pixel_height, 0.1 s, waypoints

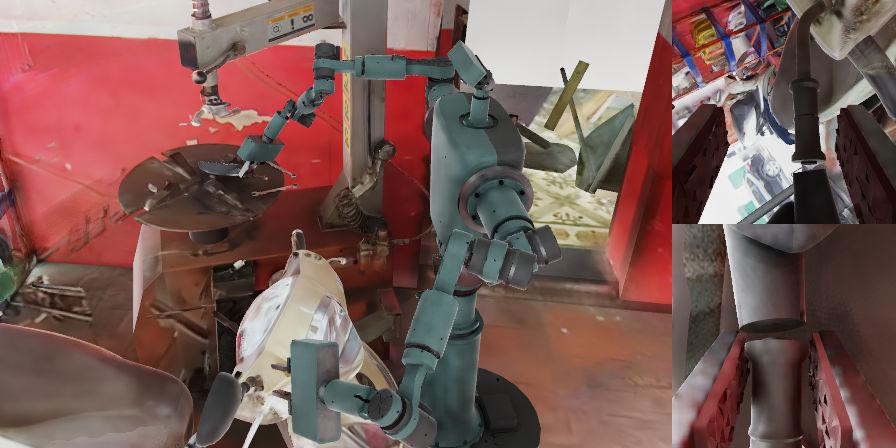R -300 1279 2165, -54 84 -6, 57 42 71, 19. L -96 950 919, -59 48 65, 3 82 -58, 36. Camera 1334, 0 56 83, 100 0 0

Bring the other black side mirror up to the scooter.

R245169073487502503481 L279380384501500500501
